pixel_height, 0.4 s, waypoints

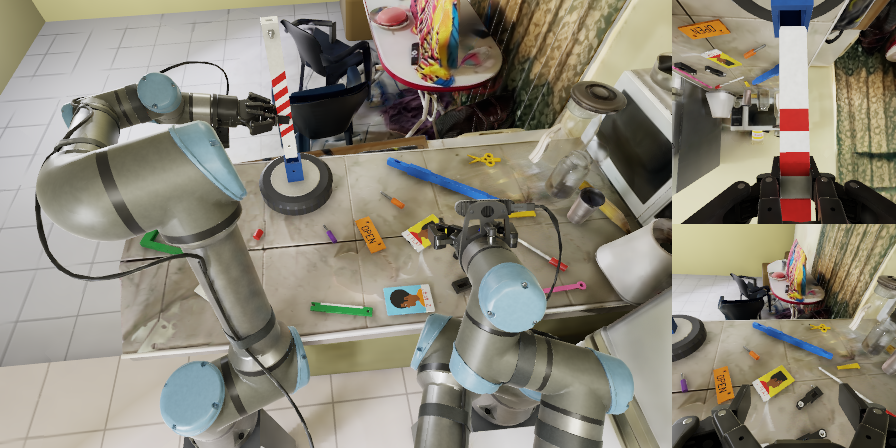R 239 645 438, 10 58 81, 99 -11 -5, 88. L -146 656 775, 95 26 16, -17 1 99, 27. Camera 945, -2 83 56, 100 3 0

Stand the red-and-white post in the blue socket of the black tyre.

L285118280500500500473
